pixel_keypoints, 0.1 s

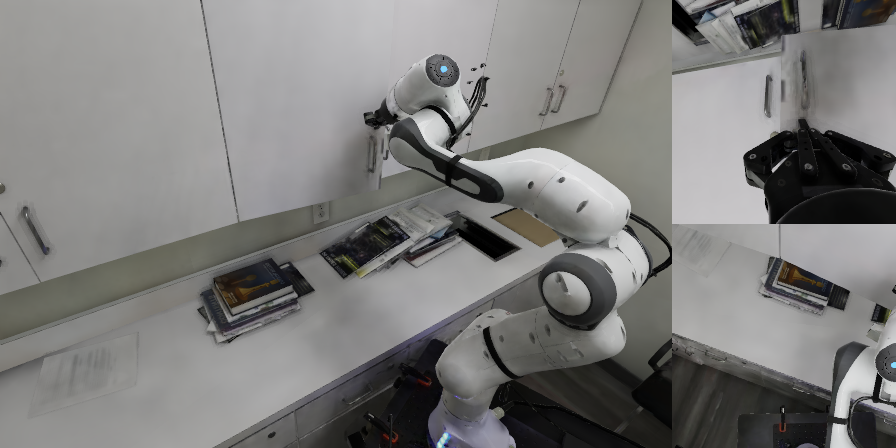R 113 -272 1047, -25 6 97, -95 17 -26, 0. Camera 1056, 0 -83 -56

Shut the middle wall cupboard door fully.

R553320519538343516531344516
